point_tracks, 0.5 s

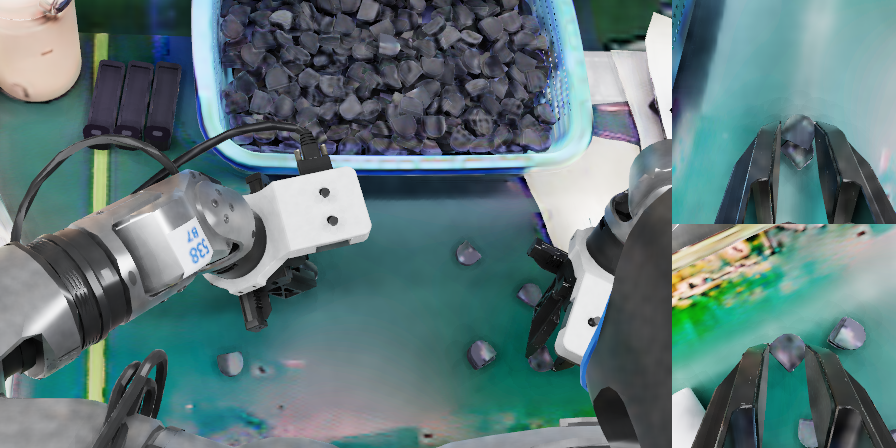R 161 98 733, -34 72 60, -90 -43 0, 19. L -25 34 728, 41 21 89, 26 91 -33, 18. Camera 718, 18 -35 -92
0: (630.5, 240.4, 0.661)
1: (570.7, 363.7, 0.733)
2: (524.6, 342.0, 0.733)
10: (221.2, 237.3, 0.621)
11: (308.9, 292.6, 0.721)
12: (296.3, 245.7, 0.734)

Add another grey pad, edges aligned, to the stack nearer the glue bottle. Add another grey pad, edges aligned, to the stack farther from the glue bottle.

0: (653.5, 261.7, 0.657)
1: (555.5, 369.1, 0.728)
2: (526.1, 338.4, 0.733)
10: (202.1, 226.9, 0.618)
11: (291.9, 280.8, 0.718)
12: (286.2, 247.9, 0.727)
